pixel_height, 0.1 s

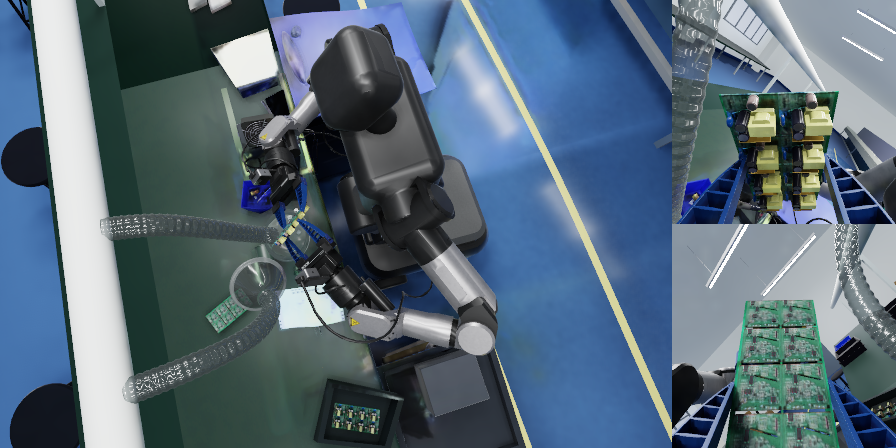R -111 970 252, 24 -39 -89, -61 65 -45, 77. L -105 942 210, -66 -12 74, 61 -65 45, 62. Camera 1385, 0 97 23, 100 0 0

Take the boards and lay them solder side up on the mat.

R294217414500500500459 L295231444500500500540
